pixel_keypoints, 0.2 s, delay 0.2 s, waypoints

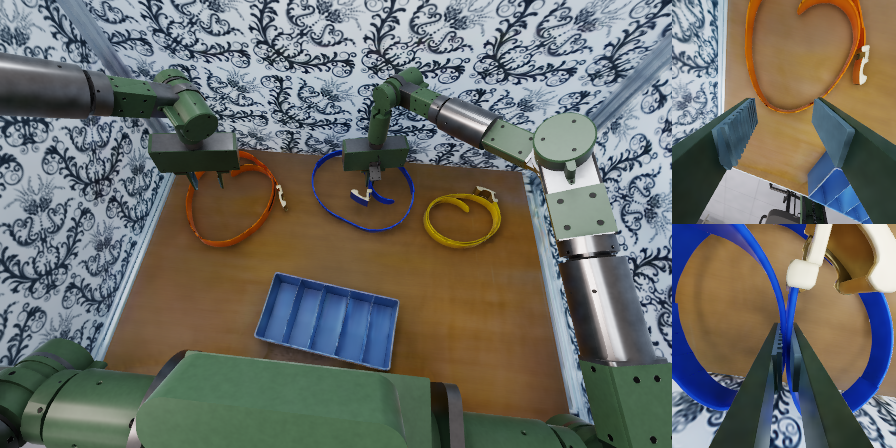R 93 -120 877, -1 46 89, -99 8 -6, 6. L -296 -97 728, -18 39 90, 97 -8 23, 51. Camera 829, 0 -44 -90

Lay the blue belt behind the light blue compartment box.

R534416587533451578527452579 L362392500387437499358439501
